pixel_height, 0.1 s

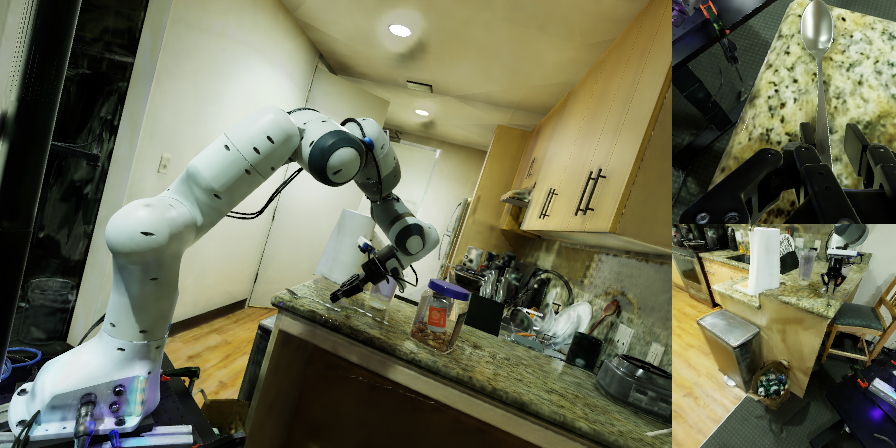R 84 294 1033, -63 77 -1, 0 2 100, 28. Camera 330, 3 8 100, 96 -29 0

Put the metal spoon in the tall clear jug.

R333302021502499498501
